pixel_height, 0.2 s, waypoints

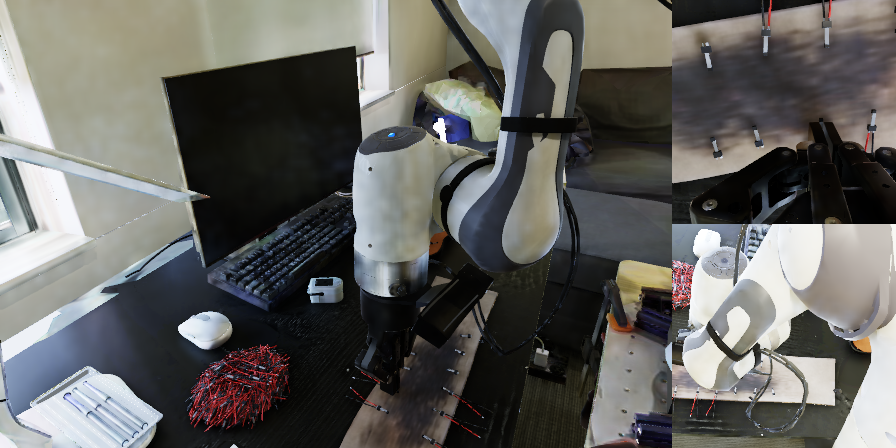R 52 479 480, 0 100 0, -60 0 -80, 5. Camera 497, -2 44 90, 100 5 0

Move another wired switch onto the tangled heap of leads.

R390383019500500500495
